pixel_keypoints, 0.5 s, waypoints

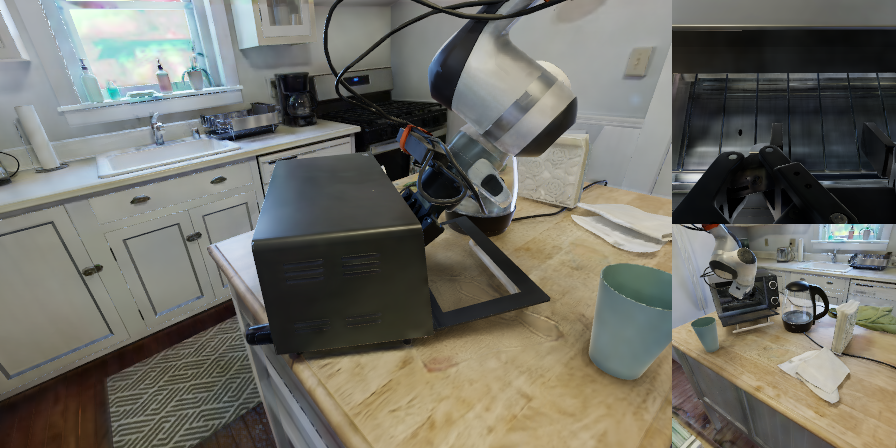R 88 39 571, -62 72 31, -7 -45 89, 61. Camera 389, -8 -89 -45

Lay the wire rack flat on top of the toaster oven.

R601457500555540539550525464
